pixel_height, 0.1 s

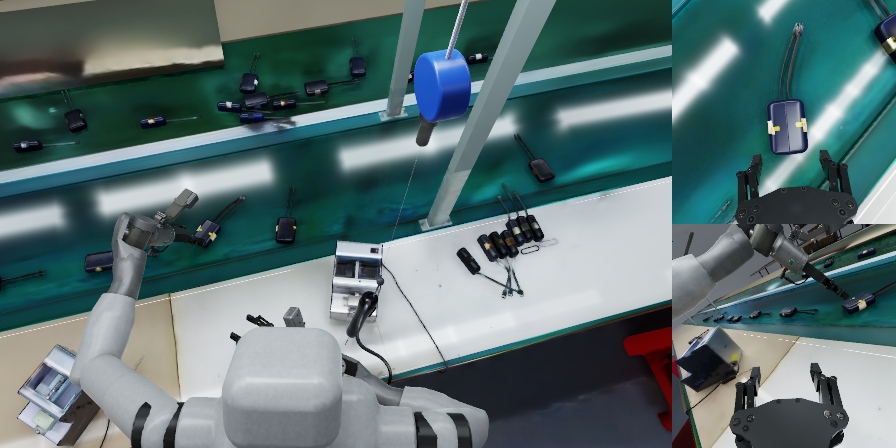R -210 1156 296, -89 7 46, 44 45 78, 63. L -397 1230 591, 24 88 42, 87 0 -50, 72. Camera 1296, 2 89 46, 100 -2 0

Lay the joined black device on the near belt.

R243328141500500500501 L192235073500500500501
